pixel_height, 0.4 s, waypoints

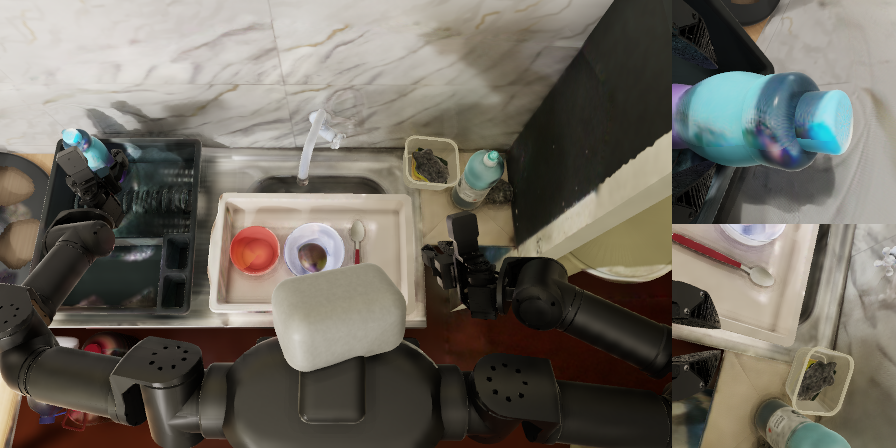R 209 1026 283, -14 82 55, 97 0 24, 21. L -628 1109 543, -43 50 75, 87 1 49, 89. Camera 1215, -1 95 31, 100 1 0

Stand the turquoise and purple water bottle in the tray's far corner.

R435246189500500500501 L097158103501500500453
